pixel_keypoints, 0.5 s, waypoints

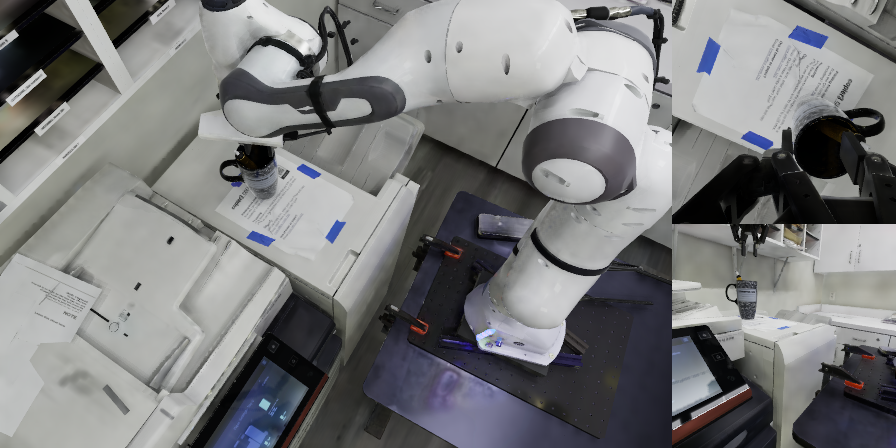R -151 -149 917, -1 46 89, -99 -11 4, 41. Camera 1020, 0 -43 -90

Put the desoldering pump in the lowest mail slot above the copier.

R395321514423387510392374518
